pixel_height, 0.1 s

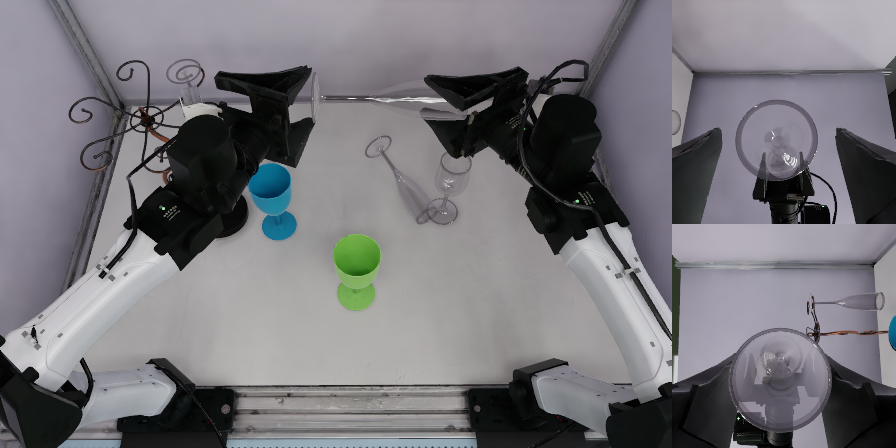R 127 526 516, -55 2 84, 1 100 -2, 53. L -63 524 514, 37 2 93, 2 -100 1, 90. Camera 958, -2 86 51, 100 3 0

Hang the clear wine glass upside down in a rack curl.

R427104431499495500489 L301101435500500500501
